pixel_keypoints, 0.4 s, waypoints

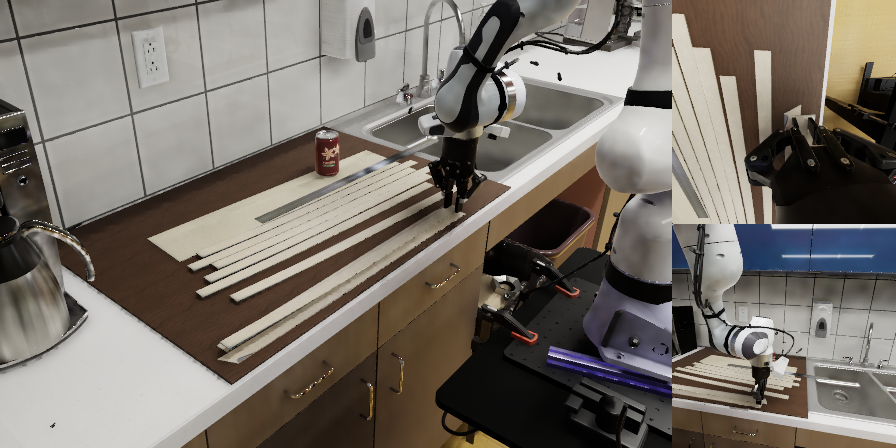R 257 -42 1417, -1 87 49, 74 33 -59, 24. Camera 881, 0 -87 -50

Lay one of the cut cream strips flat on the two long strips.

R622397500605466503628478497
